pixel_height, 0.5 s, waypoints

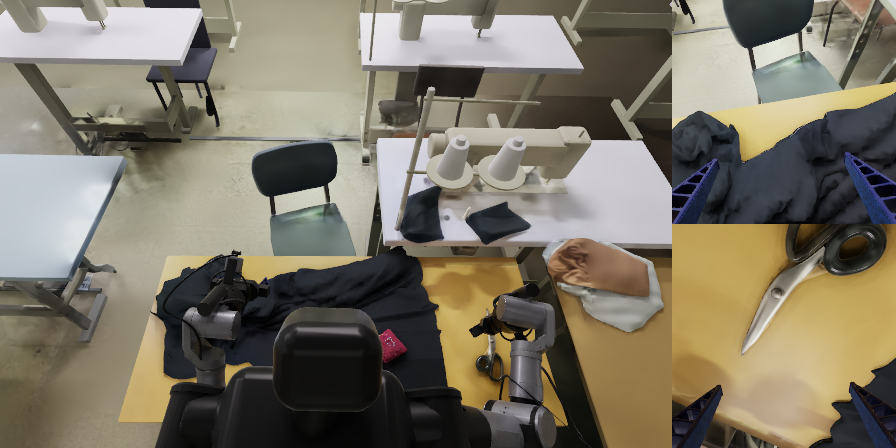R 498 1183 427, 10 97 20, -88 18 -45, 103. L -259 1054 522, 11 61 78, 99 0 -14, 103. Camera 1297, 1 83 56, 100 -1 0

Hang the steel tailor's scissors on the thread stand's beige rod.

R496336096489563514500
